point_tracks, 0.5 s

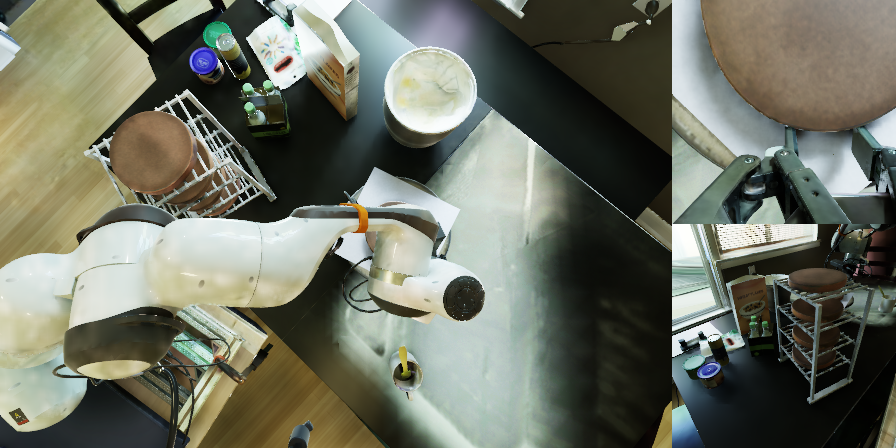R 189 105 820, -1 -2 100, 94 -35 0, 46. Camera 968, -4 -11 -99
0: (423.1, 273.5, 0.701)
1: (397.6, 269.7, 0.820)
2: (421.7, 260.6, 0.821)

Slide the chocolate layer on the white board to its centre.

0: (421.8, 271.6, 0.700)
1: (396.3, 267.9, 0.819)
2: (420.5, 259.0, 0.820)
